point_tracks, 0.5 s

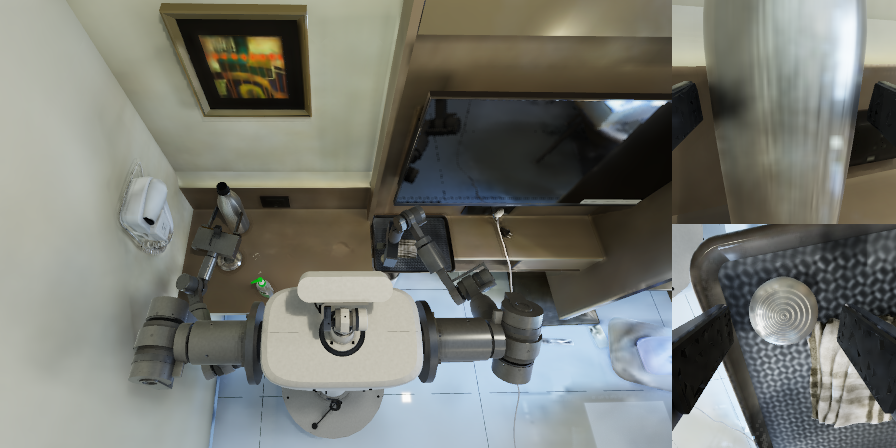R 220 138 1581, -2 45 89, 15 -88 44, 60. L -428 -45 1464, 23 -90 36, 97 22 -9, 94. Camera 1461, 2 -45 -89
0: (391.4, 244.9, 1.474)
1: (386.3, 264.6, 1.563)
2: (388.0, 247.5, 1.599)
10: (218.0, 240.4, 1.420)
11: (242.2, 215.9, 1.459)
12: (215.1, 209.7, 1.468)

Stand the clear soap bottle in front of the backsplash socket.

0: (391.1, 244.6, 1.472)
1: (381.0, 262.0, 1.566)
2: (392.8, 249.5, 1.592)
10: (215.5, 245.3, 1.411)
11: (239.9, 220.6, 1.451)
12: (212.6, 214.3, 1.460)
